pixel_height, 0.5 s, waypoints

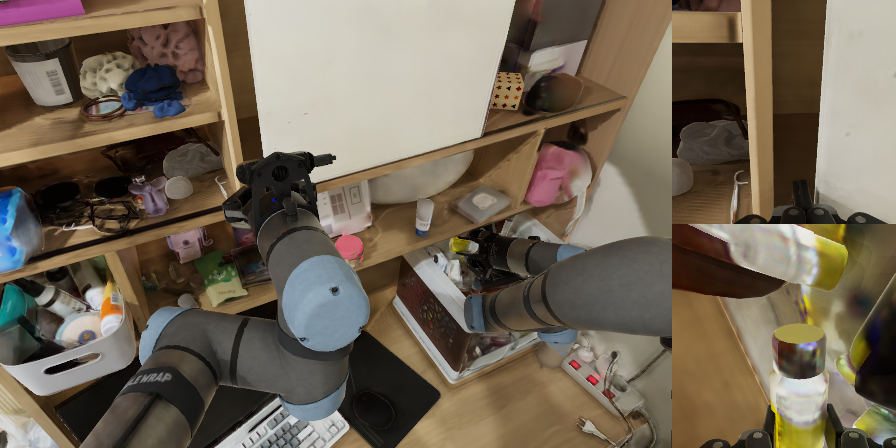R 314 798 817, -48 52 71, -10 77 -63, 35. L -110 398 541, -34 21 92, 94 0 34, 0. Camera 1109, 0 66 75, 100 0 0

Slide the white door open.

R478251413522500506465 L369154710500500500500
